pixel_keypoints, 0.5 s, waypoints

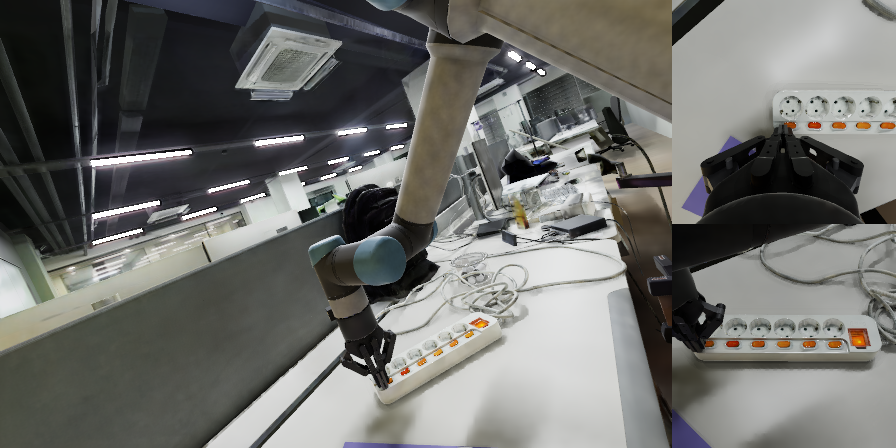R 91 314 542, 39 92 4, 90 -39 20, 1. Camera 407, -38 -92 -5

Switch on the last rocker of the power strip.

R534631512553712513559708511
